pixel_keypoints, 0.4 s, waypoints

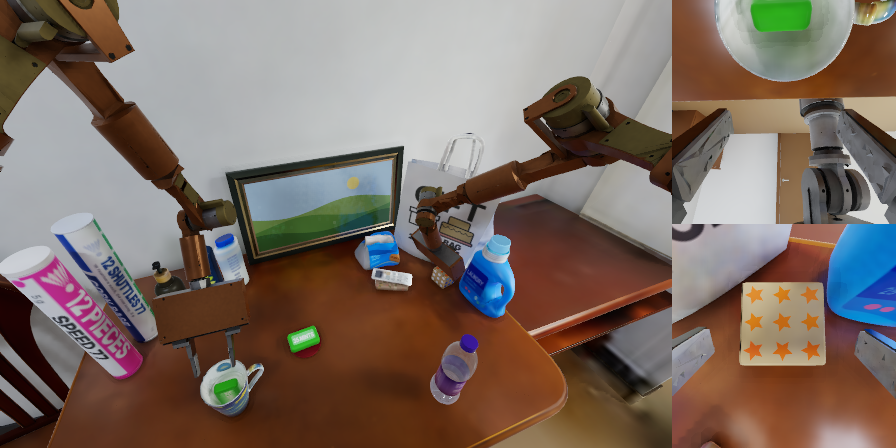R 343 142 877, 44 54 72, 48 53 -70, 80. L -234 270 531, 18 98 0, 96 -18 22, 57. Base. Camera 716, 0 -80 -61

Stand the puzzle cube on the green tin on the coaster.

R598551522592560523618593517 L369617500399701499360716502 B500500500
